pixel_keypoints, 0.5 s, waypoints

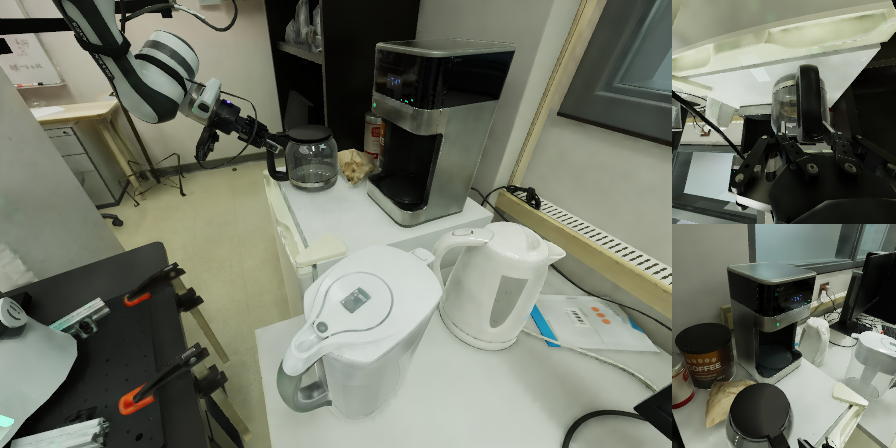R -162 -219 748, 83 37 42, -15 -59 79, 60. Camera 414, -2 -79 -61

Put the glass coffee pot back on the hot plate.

R405352519447396516446378523
